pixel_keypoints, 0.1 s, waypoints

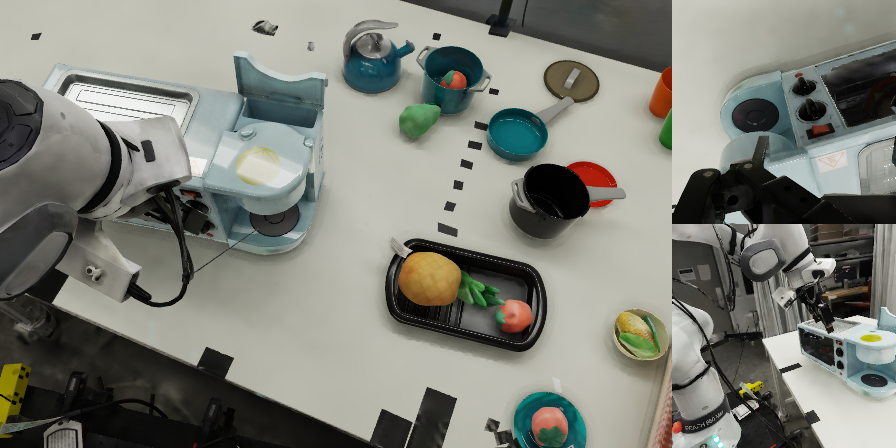R -221 -26 711, 3 13 99, -89 -45 9, 88. Camera 874, 0 -48 -88

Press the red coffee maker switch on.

R291439500363494501294440500
